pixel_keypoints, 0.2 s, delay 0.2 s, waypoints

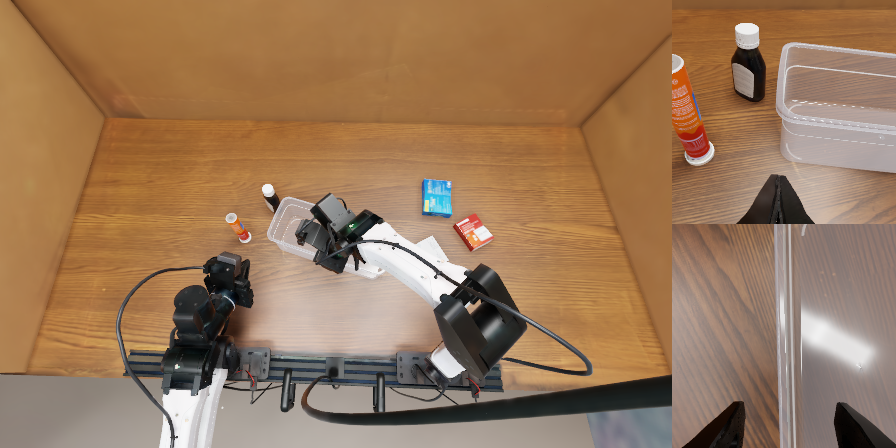R -26 77 810, -33 27 90, 34 -86 38, 44. L -206 94 758, 28 -63 72, 96 20 -20, 0. Camera 874, -2 -41 -91

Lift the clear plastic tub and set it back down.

R505532509485564510493533506 L384623500
